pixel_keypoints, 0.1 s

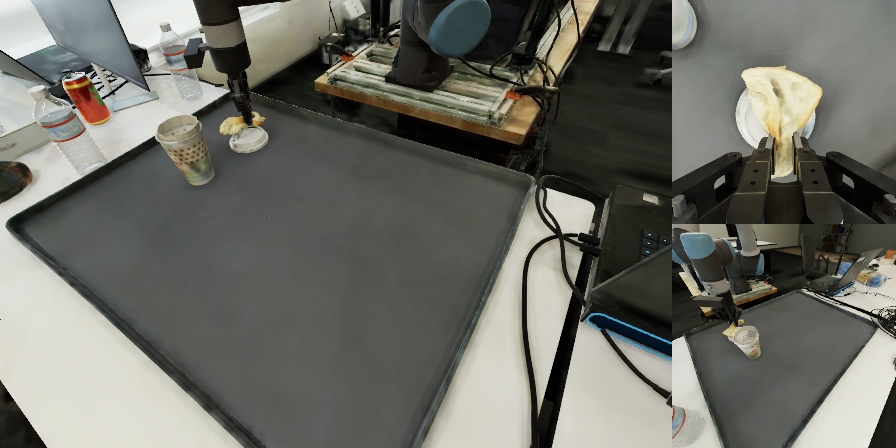R -202 -251 782, 8 68 73, -17 -71 68, 13. Camera 454, -7 -68 -73

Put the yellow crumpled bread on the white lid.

R399264511413347515413340504
